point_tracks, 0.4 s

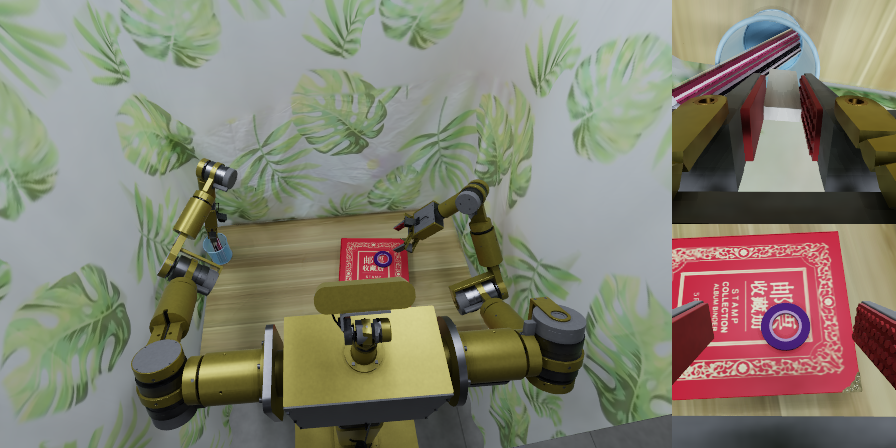R 210 55 1295, -55 43 72, 11 -81 57, 81. L -455 45 1376, -18 61 78, 24 79 -56, 21. Camera 1306, -3 -57 -82
0: (420.4, 225.1, 1.208)
1: (395.8, 252.2, 1.266)
2: (396.2, 228.0, 1.323)
10: (210.7, 216.1, 1.283)
11: (213.7, 240.7, 1.364)
12: (213.1, 231.8, 1.387)

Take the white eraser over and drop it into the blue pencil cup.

0: (420.4, 225.1, 1.208)
1: (395.8, 252.5, 1.265)
2: (396.2, 227.8, 1.324)
10: (211.3, 218.6, 1.294)
11: (214.2, 242.2, 1.377)
12: (213.7, 234.5, 1.397)
